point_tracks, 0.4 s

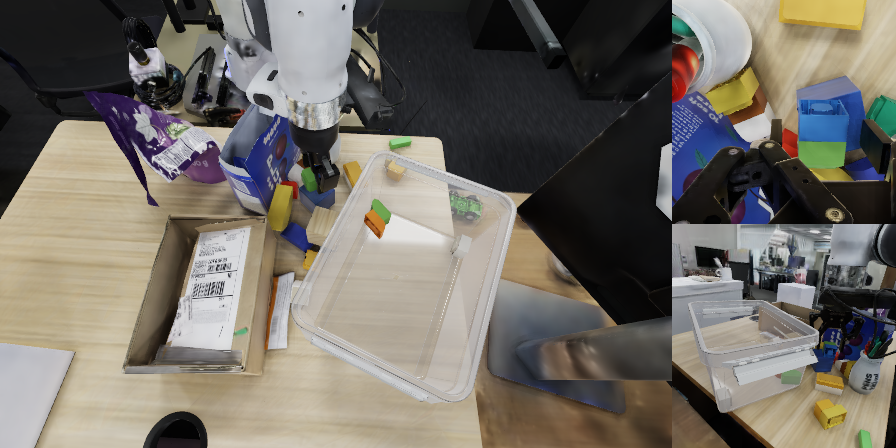R -38 -91 584, -4 42 91, 42 83 -37, 60. Camera 554, 1 -46 -89
0: (314.4, 131.4, 0.475)
1: (307.5, 159.5, 0.599)
2: (324.4, 192.7, 0.569)

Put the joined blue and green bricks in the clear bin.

0: (314.1, 132.0, 0.478)
1: (307.3, 159.8, 0.602)
2: (324.2, 192.9, 0.572)
